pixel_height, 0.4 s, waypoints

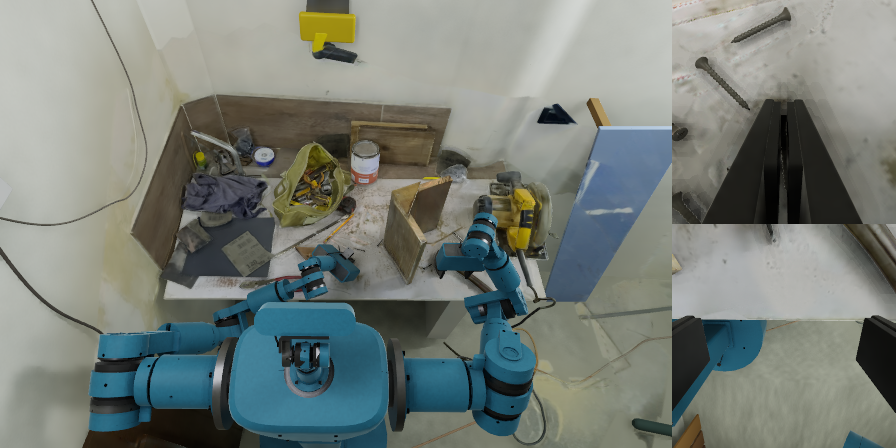R 370 1163 540, -2 100 -1, 100 2 0, 72. L 53 1277 640, 43 79 43, 70 0 -71, 3. Camera 1294, 0 85 53, 100 0 0

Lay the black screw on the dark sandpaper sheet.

R454274131 L345252086500500500497
